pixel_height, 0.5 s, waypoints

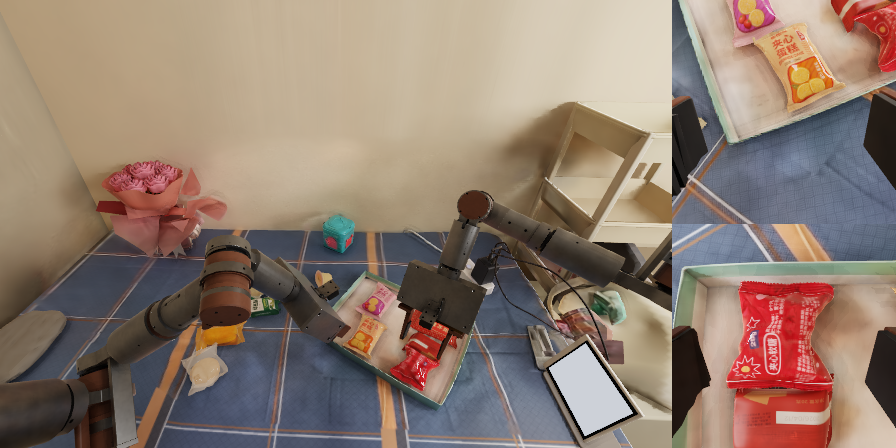R 177 555 385, -28 87 -40, -82 0 57, 69. L -6 506 406, 46 83 31, 56 -1 -83, 72. Base. Camera 639, 1 58 82, 100 -1 0

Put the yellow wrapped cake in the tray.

R423341084500500500501 L259319077489532533499 B500500500
